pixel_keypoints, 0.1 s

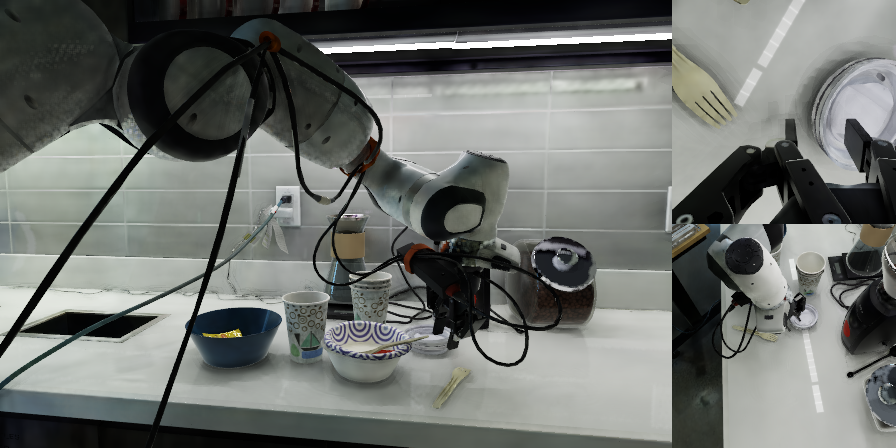R 206 211 773, -8 92 38, -41 -38 83, 40. Camera 324, 0 -100 -10

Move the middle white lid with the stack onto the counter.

R623530478624636467596601490
